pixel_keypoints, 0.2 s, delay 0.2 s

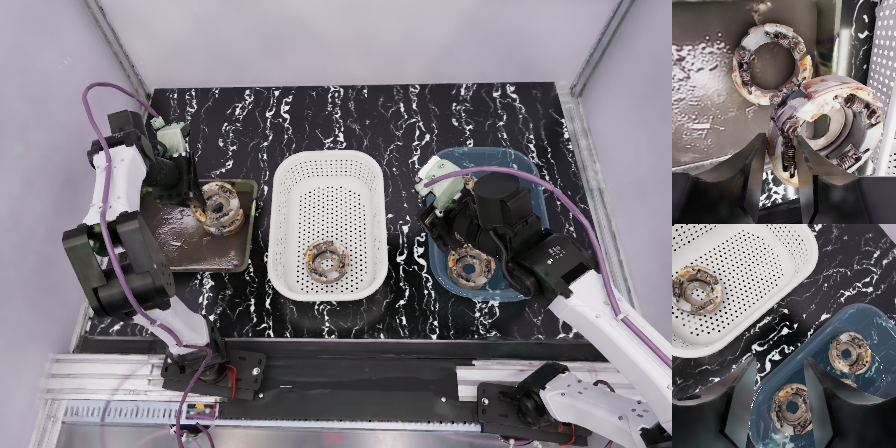R 161 -17 806, -52 -35 78, 65 -75 10, 41. L -291 -48 992, 32 10 94, 95 -9 -31, 25. Camera 973, -4 -48 -88

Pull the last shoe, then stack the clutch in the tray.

R649525500584503500605467500 L324465535365478535356480526
